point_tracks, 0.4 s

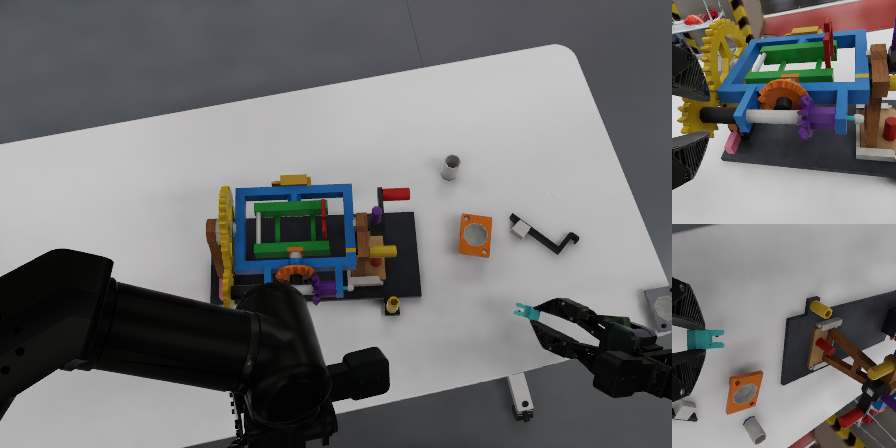R 306 139 1033, -60 -26 76, 21 -96 -16, 17. L -110 119 928, -24 -34 91, 5 93 36, 27. Camera 1099, 0 -37 -93
0: (611.3, 347.7, 0.941)
1: (536.3, 327.9, 1.036)
2: (542.7, 304.5, 1.030)
10: (267.8, 357.6, 0.819)
11: (256.3, 327.0, 0.937)
12: (253.2, 296.2, 0.920)

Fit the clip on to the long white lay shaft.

0: (594.7, 338.2, 0.925)
1: (522.4, 318.4, 1.021)
2: (522.6, 304.5, 1.015)
10: (267.7, 357.5, 0.819)
11: (256.1, 327.3, 0.937)
12: (253.0, 295.6, 0.919)
